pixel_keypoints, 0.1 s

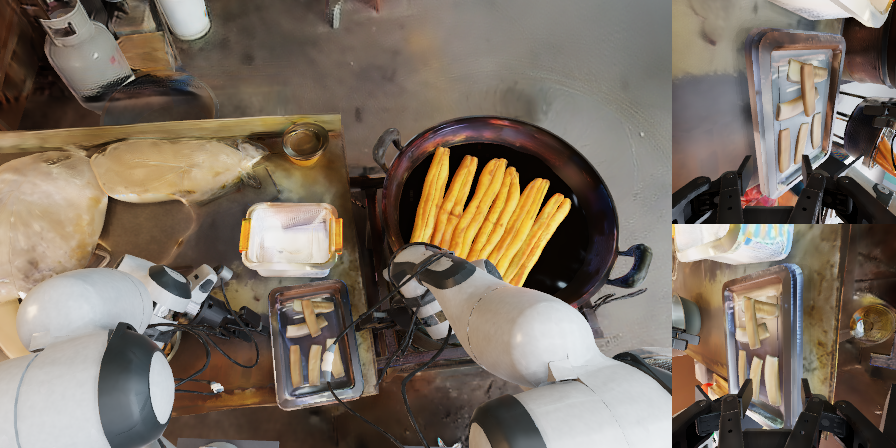R 74 244 1037, -62 42 66, 77 19 61, 56. L -186 259 1031, 67 48 56, 74 -39 -54, 55. Camera 1148, 0 -45 -89

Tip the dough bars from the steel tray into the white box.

R562633528516655529538656523 L385641526437662523414676525
